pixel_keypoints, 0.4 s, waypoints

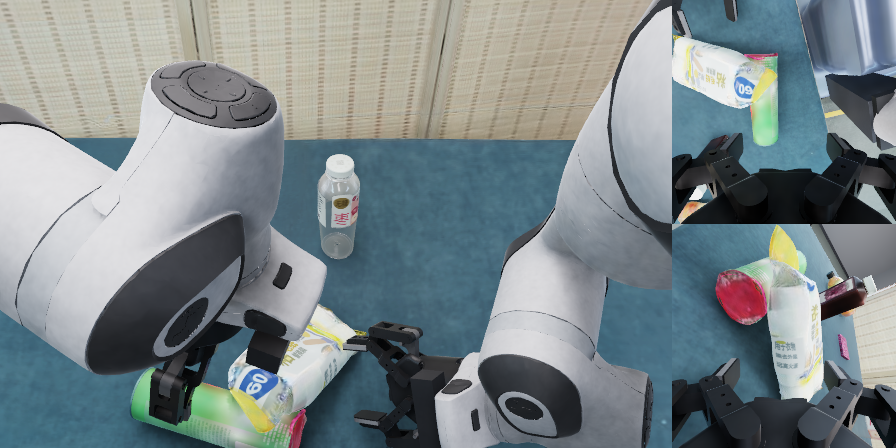R 25 193 766, -79 6 62, -16 -98 -10, 85. L -128 136 585, -19 64 75, -29 69 -66, 85. Camera 765, 3 -69 -73

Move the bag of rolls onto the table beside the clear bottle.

R571729534497775531485657531 L370611500340790500388649500
